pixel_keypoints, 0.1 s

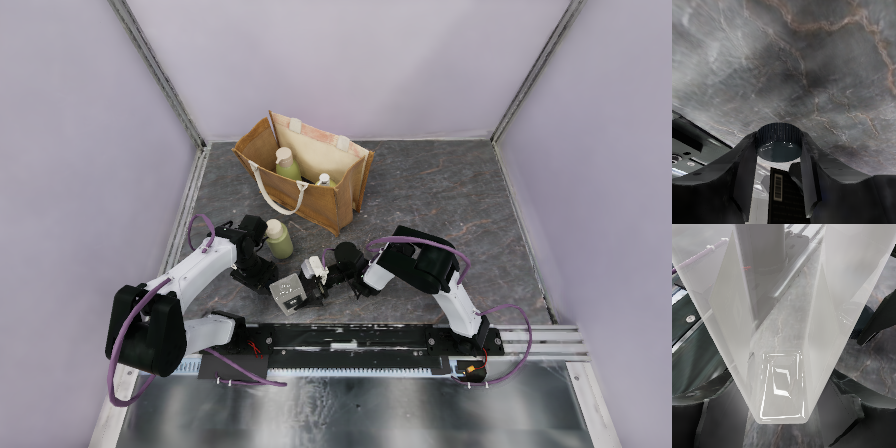R -113 209 824, -90 41 -15, -43 -77 47, 45. L -191 177 847, 3 53 85, 50 -75 44, 34. Camera 864, -2 -49 -87

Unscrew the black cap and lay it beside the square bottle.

R498583500461615513459607487 L427572530439589520435597538
